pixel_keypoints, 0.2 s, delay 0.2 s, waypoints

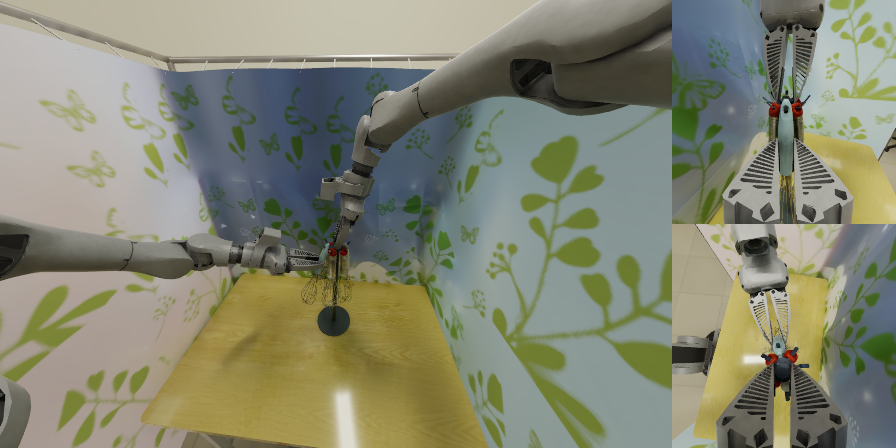R 4 62 621, -26 83 49, -7 -52 85, 26. L -59 129 643, 90 17 41, 28 51 -81, 23. Base. Camera 776, 0 -87 -50

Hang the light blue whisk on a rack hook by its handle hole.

R512481500502533507501523493 L448551500483561508482552495 B500500500
